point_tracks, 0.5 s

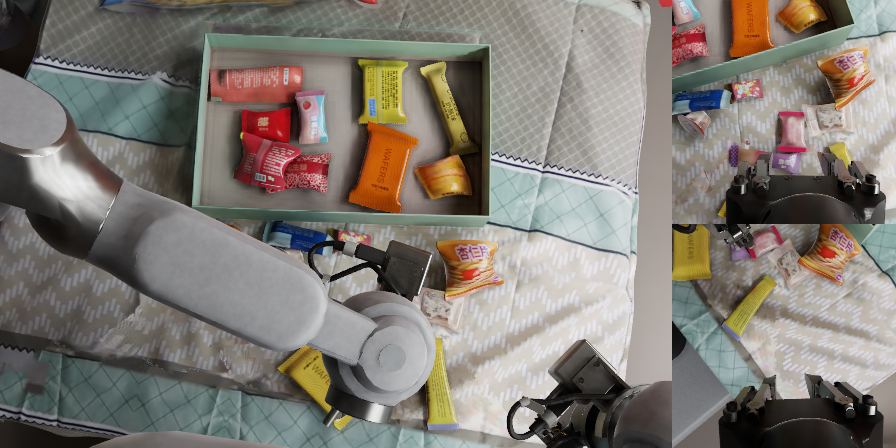R 233 203 1057, -13 11 99, 70 -69 17, 31. L 55 114 1108, 7 3 100, 95 31 -8, 51. Camera 1170, 0 -23 -97
0: (592.4, 420.3, 0.939)
1: (534.1, 427.4, 1.053)
2: (565.5, 393.5, 1.062)
10: (381.4, 332.4, 0.988)
11: (413.9, 334.4, 1.105)
12: (354.7, 314.4, 1.111)

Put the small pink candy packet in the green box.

0: (592.4, 420.2, 0.939)
1: (533.8, 427.5, 1.053)
2: (565.7, 393.1, 1.062)
10: (380.7, 327.7, 1.025)
11: (411.0, 329.6, 1.142)
12: (354.2, 311.3, 1.147)
